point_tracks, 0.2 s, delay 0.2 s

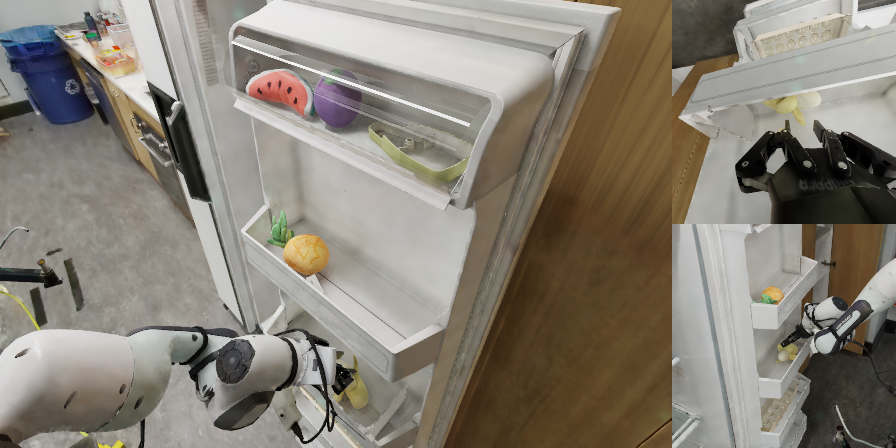R 20 319 883, 53 31 79, -54 -60 59, 46. Camera 915, -3 -76 -65
0: (314.6, 362.8, 0.788)
1: (352.8, 376.3, 0.863)
2: (336.8, 352.9, 0.902)

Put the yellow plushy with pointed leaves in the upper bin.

0: (313.5, 361.5, 0.789)
1: (352.8, 373.7, 0.865)
2: (336.3, 350.8, 0.904)
